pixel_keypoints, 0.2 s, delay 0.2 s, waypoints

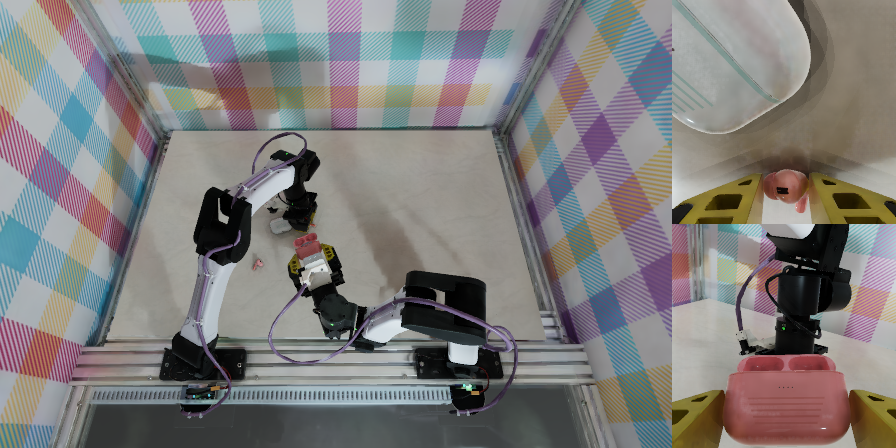R -60 69 857, -34 -82 46, 93 -38 1, 60. L -84 1 1071, 16 60 79, 33 -78 53, 22. Camera 942, -1 -50 -87

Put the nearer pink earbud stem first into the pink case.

R491615500466549500482539500 L460449469473485470469498474
